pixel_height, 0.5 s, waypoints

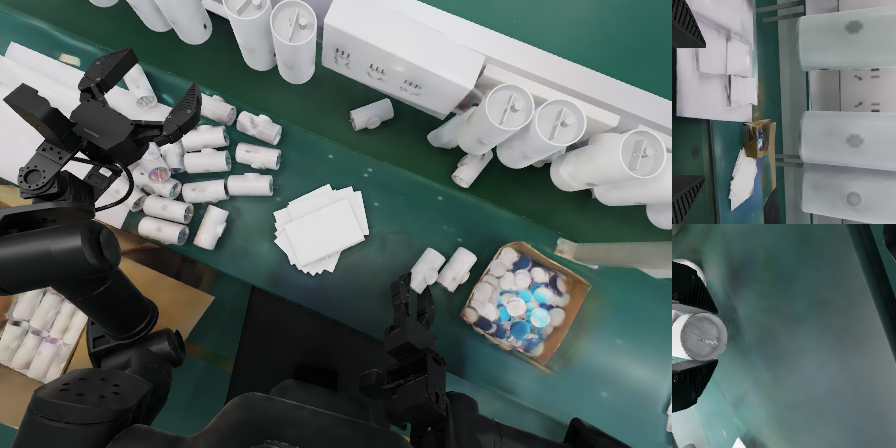R 164 723 -75, 23 75 62, -76 -26 59, 44. L -255 501 287, 45 25 86, 88 2 -47, 108. Camera 764, 0 100 8, 100 0 0

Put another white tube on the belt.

R422271085503500500456
